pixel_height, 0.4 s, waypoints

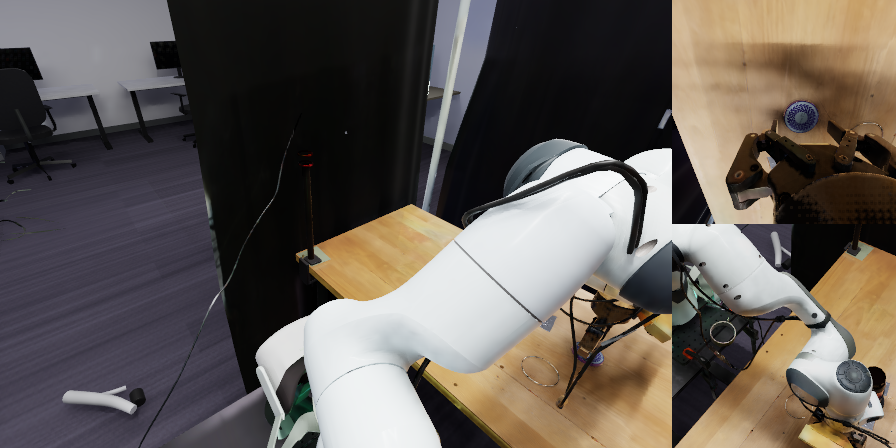R 617 695 550, -1 100 0, -78 0 -62, 88. Camera 722, 0 53 85, 100 0 0

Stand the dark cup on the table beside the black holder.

R573307107500498499499
